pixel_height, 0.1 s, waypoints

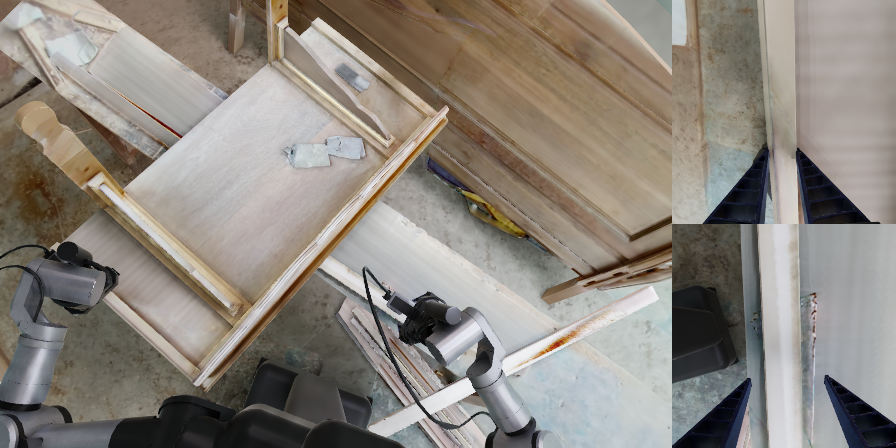R 243 1167 -29, -23 96 15, 55 0 83, 74. L -510 1097 20, -22 98 -3, 64 17 75, 28. Camera 1220, 5 98 18, 100 -5 0

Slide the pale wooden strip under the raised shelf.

R426329053500501501501 L104294123500500500472
